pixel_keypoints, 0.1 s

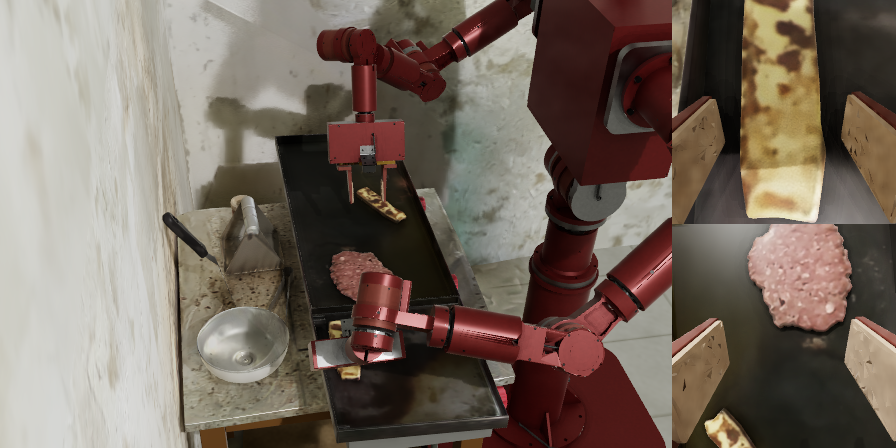R 60 -55 1601, 4 97 23, -100 5 -7, 54. L 20 221 1405, -10 22 97, 99 -10 13, 53. Camera 1143, 0 -79 -61

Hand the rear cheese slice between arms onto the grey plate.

R529364500549456500513459500 L522682494532687494493694495
